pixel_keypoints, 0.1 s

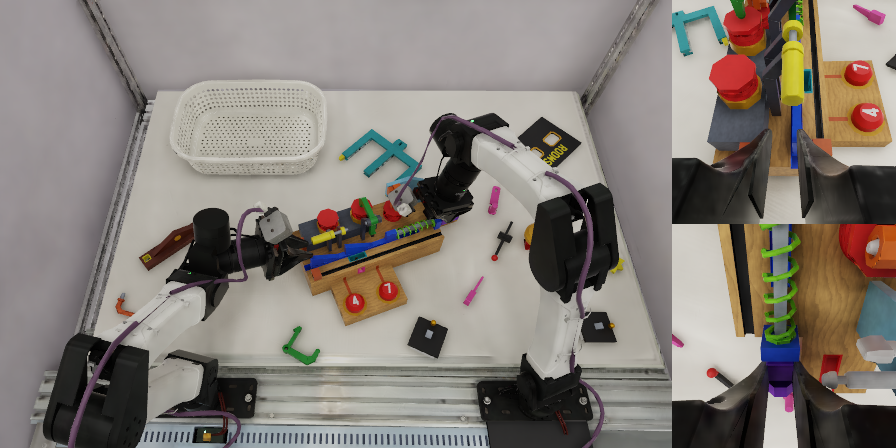R 222 -18 1014, -23 56 80, -36 -81 47, 20. L -58 46 936, 91 -21 36, 36 82 -44, 21. Camera 958, -1 -50 -86

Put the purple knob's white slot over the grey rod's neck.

R631433499609495503603480496 L407569507471561509466538507
